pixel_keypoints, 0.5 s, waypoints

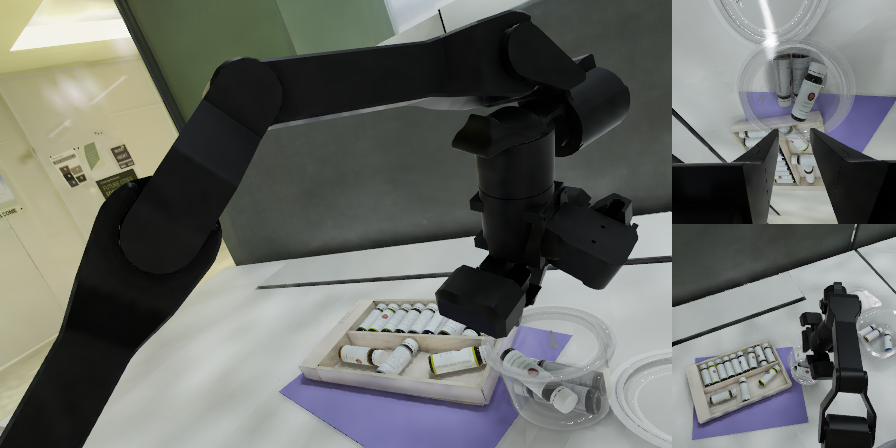R 184 81 421, 27 81 53, -67 55 -50, 28. Camera 359, -37 -90 -25

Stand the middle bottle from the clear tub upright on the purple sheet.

R702484422714620432672659454
